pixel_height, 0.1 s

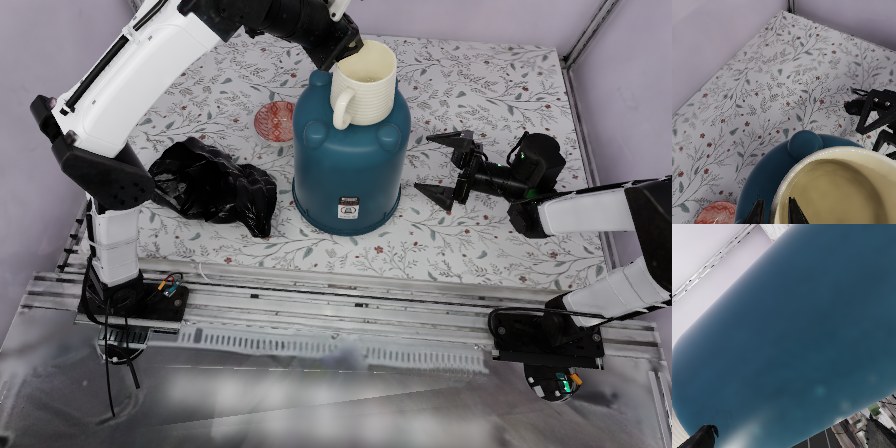R 181 616 415, -94 10 34, -12 81 -57, 94. L 31 410 490, 60 66 45, 52 11 -85, 14. Camera 768, 1 91 42, 100 -2 0

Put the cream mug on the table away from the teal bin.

R427163152500500500501 L355046347499501502499
